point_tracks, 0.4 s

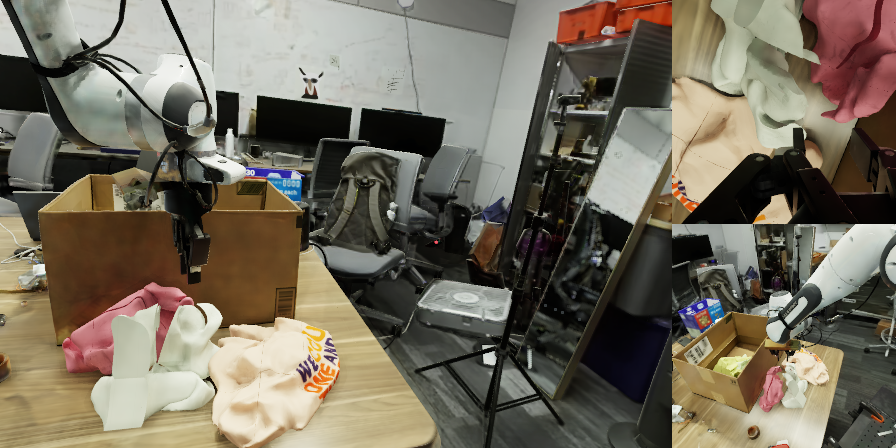R -255 85 660, -10 95 30, -58 -30 76, 36. Camera 465, 10 -96 -28
0: (189.0, 206.3, 0.624)
1: (195.0, 279.0, 0.639)
2: (185.6, 266.4, 0.681)

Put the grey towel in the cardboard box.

0: (175.1, 174.9, 0.573)
1: (186.0, 260.3, 0.567)
2: (169.1, 238.8, 0.647)
